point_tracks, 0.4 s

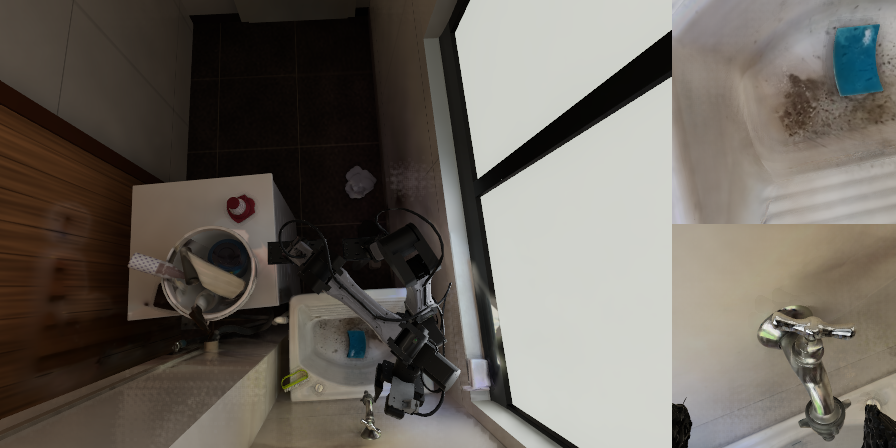R 136 446 773, -29 91 30, -94 -34 10, 72. L 236 371 1062, -7 58 81, -99 -16 4, 93. Camera 1228, 0 -20 -98
0: (407.7, 365.7, 0.736)
1: (408.0, 410.0, 0.768)
2: (372.8, 395.5, 0.777)
10: (414.3, 321.0, 0.965)
11: (388.4, 329.4, 1.064)
12: (421.3, 335.3, 1.060)

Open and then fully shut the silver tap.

0: (407.6, 365.0, 0.744)
1: (405.5, 409.0, 0.775)
2: (371.3, 394.3, 0.781)
10: (415.3, 321.3, 0.954)
11: (388.0, 330.7, 1.050)
12: (421.1, 337.6, 1.047)
